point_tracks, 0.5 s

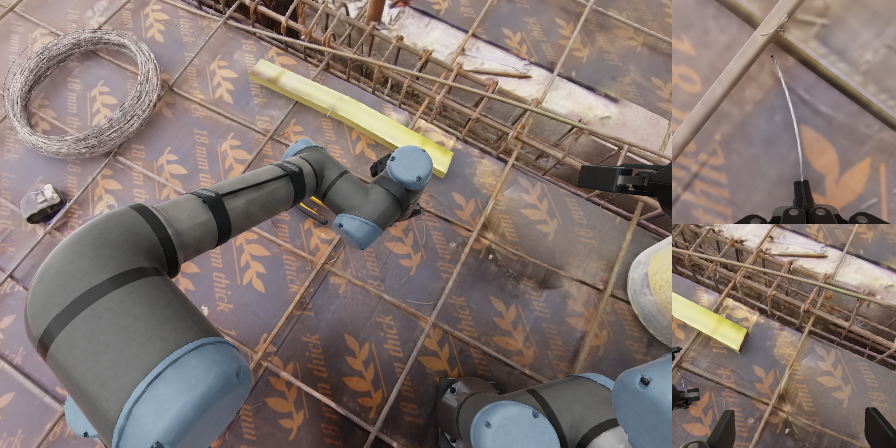R 375 -65 478, 7 -21 97, 100 7 -6, 88. L 134 -5 889, 3 30 95, 99 -15 1, 1. Camera 877, -3 -29 -96
0: (697.7, 185.4, 0.361)
1: (574.3, 173.3, 0.481)
2: (658.1, 178.2, 0.475)
10: (395.8, 205.3, 0.774)
11: (393.8, 221.3, 0.889)
12: (385.5, 222.5, 0.889)

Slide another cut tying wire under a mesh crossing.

10: (391.1, 199.0, 0.788)
11: (389.4, 215.7, 0.903)
12: (381.5, 216.9, 0.903)
